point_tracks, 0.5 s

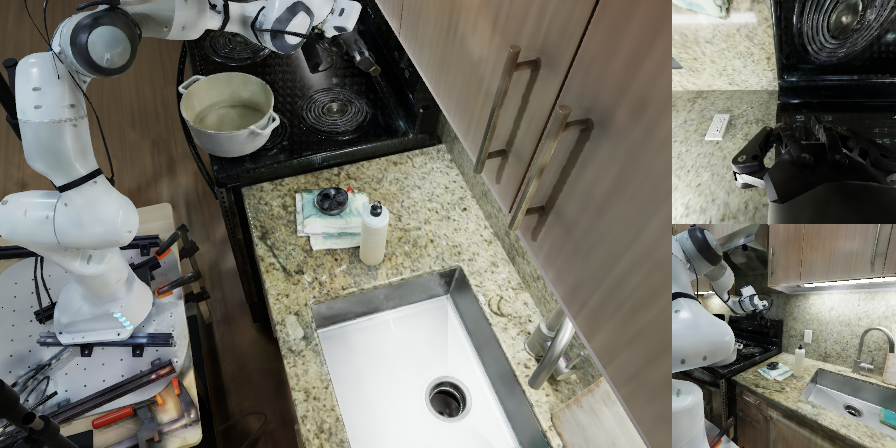R 93 -402 1370, 60 37 71, -24 -76 60, 46. Camera 1149, 0 -60 -80
0: (344.5, 35.8, 1.285)
1: (376.4, 72.6, 1.350)
2: (369.1, 57.3, 1.389)

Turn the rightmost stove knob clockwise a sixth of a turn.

0: (347.1, 23.9, 1.270)
1: (381.0, 58.7, 1.337)
2: (372.5, 43.2, 1.374)
